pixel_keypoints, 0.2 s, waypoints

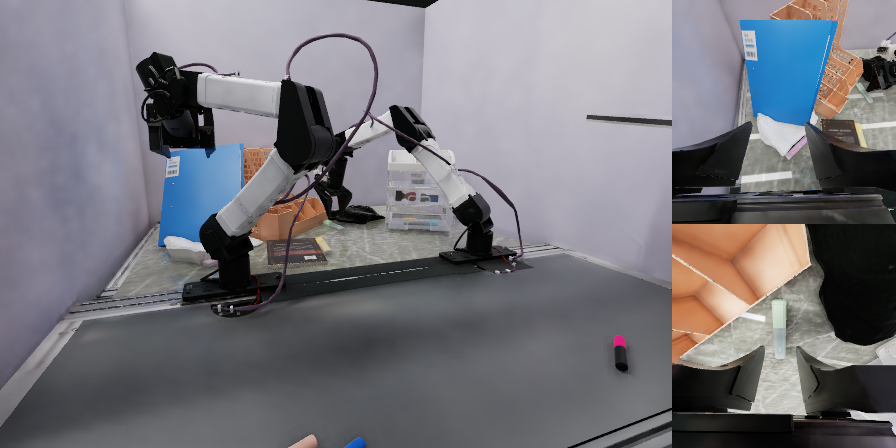R -6 -43 1193, -18 83 52, 84 -14 52, 52. L -359 -177 816, -24 7 97, 97 -6 25, 86. Camera 307, 0 -97 -24

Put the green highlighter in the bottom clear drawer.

R504452507488497507507493510 L342367500378391501327391499
